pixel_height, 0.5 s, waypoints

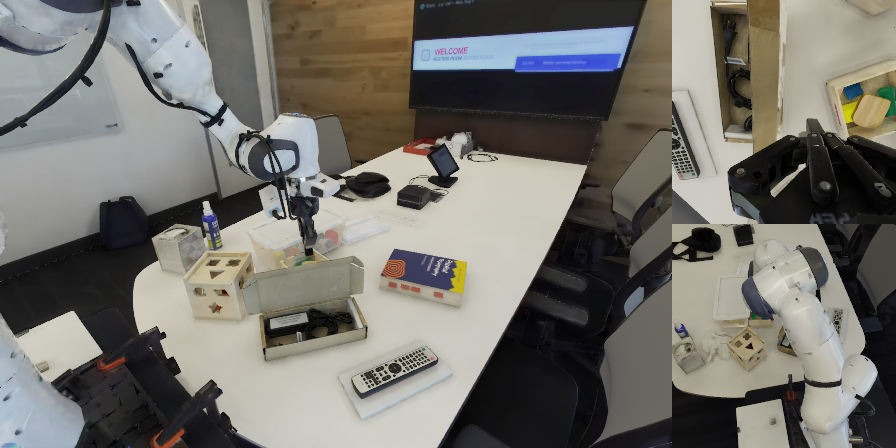R -87 453 736, 1 100 -1, -29 2 96, 0. Camera 648, -1 45 89, 100 3 0

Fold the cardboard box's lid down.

R315273145501501501500
